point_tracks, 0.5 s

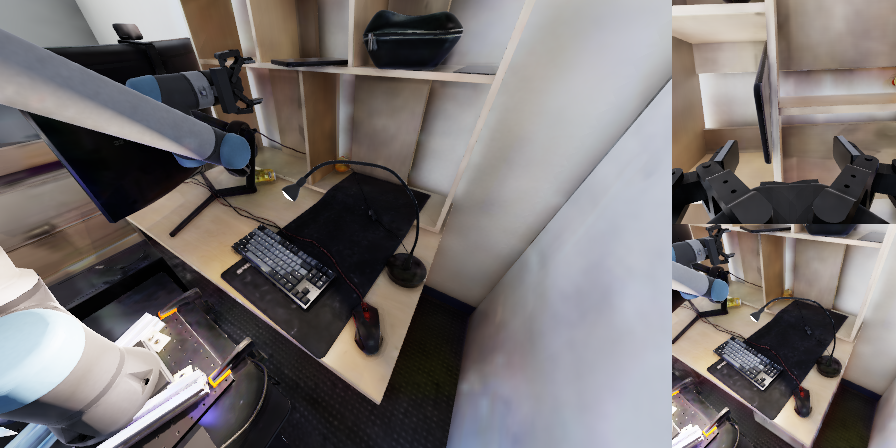R -233 -415 625, 59 -53 61, 1 76 66, 85. Camera 554, 0 -76 -65
0: (217.8, 87.4, 0.552)
1: (251.1, 58.7, 0.590)
2: (260.2, 101.8, 0.659)

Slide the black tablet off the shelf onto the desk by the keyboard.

0: (234.8, 68.3, 0.602)
1: (271.6, 52.0, 0.638)
2: (275.8, 78.0, 0.680)
